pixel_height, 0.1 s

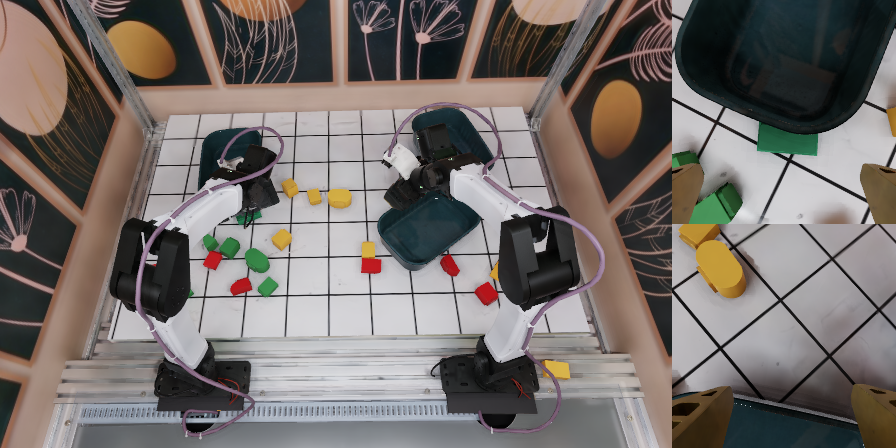R 135 837 584, -37 83 43, 64 -11 76, 69. L -245 857 553, -29 85 45, 89 7 45, 93. Camera 956, -2 87 50, 100 2 0

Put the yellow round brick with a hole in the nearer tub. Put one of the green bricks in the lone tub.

R375187121481452503499 L243207082495496502500
